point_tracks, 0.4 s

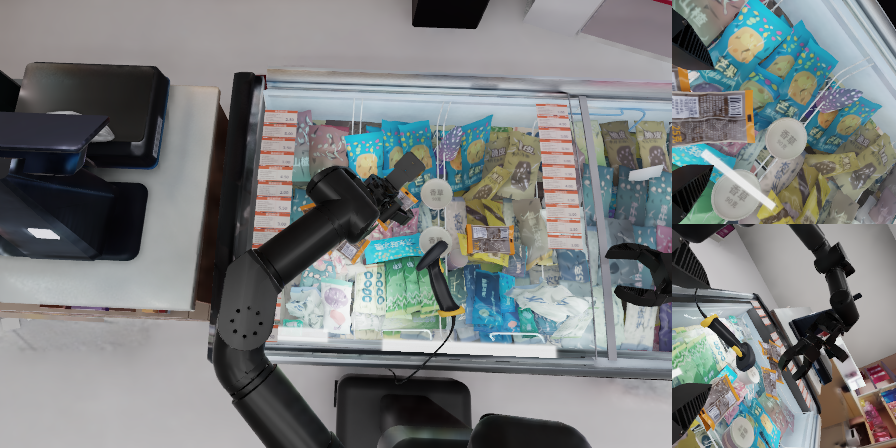R 552 96 889, -97 -7 21, 20 -73 65, 86. L 141 -62 1053, 35 -10 93, 65 74 -17, 86. Camera 1078, 0 -24 -97
0: (673.4, 276.5, 0.863)
1: (612.1, 292.6, 0.854)
2: (601.1, 250.8, 0.923)
10: (381.5, 200.8, 0.941)
11: (409.1, 214.4, 1.044)
12: (379.5, 182.7, 1.062)

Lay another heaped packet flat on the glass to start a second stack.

0: (673.4, 276.5, 0.863)
1: (612.1, 292.5, 0.854)
2: (601.1, 250.9, 0.923)
10: (377.1, 205.0, 0.940)
11: (406.3, 216.1, 1.041)
12: (374.9, 185.9, 1.060)
